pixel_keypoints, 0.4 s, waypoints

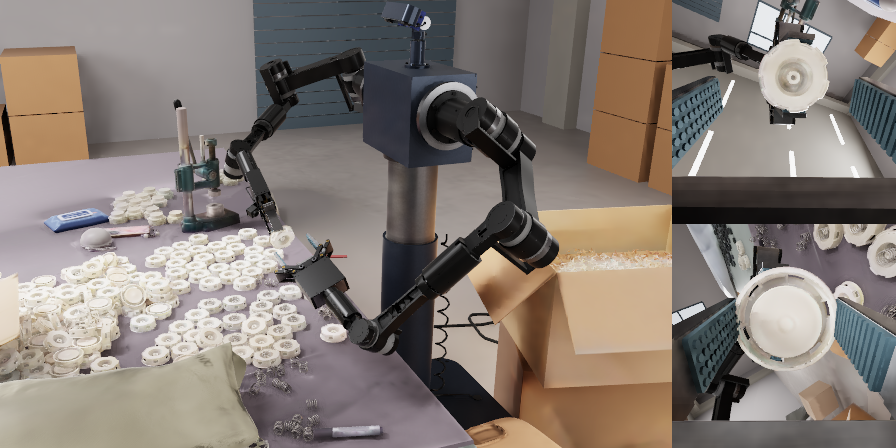R -141 31 1827, 37 70 -61, 10 62 78, 60. L -107 54 1788, -46 -50 73, -85 50 -20, 82. Camera 873, 0 -94 -34

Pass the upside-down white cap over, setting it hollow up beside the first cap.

R434466496443500495451525489 L476572508436541503474508501
